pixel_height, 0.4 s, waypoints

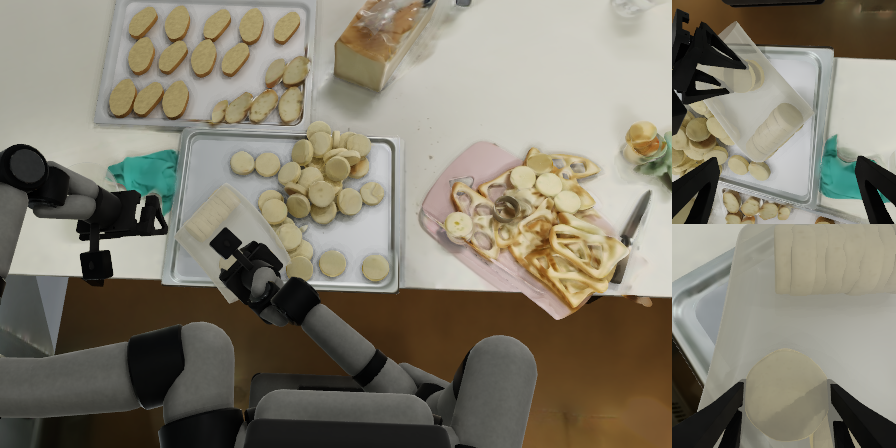R -182 1165 339, -54 70 46, 64 0 77, 49. L -321 1002 348, 32 95 -1, -95 32 3, 89. Camera 1204, 1 94 34, 100 -1 0

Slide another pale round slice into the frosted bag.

R234261034501502500499 L140230202500500500500
